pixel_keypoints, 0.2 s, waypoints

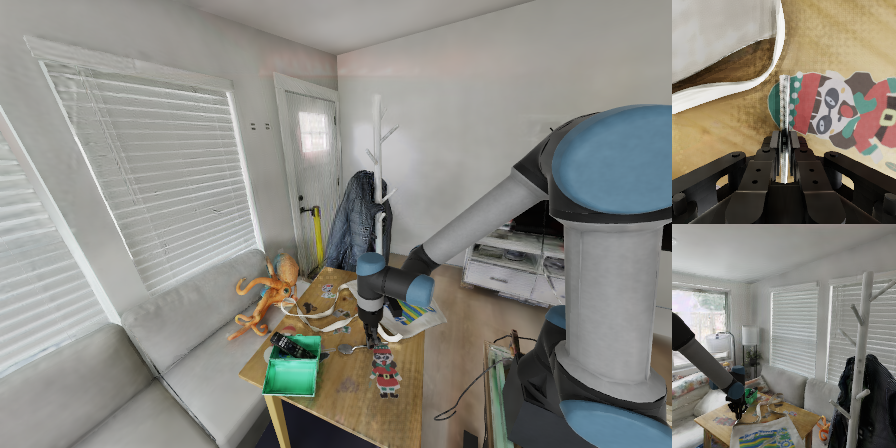R 108 370 665, 6 93 36, 13 35 -93, 7. Camera 617, -6 -93 -36

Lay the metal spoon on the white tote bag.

R534616479533658474535665487
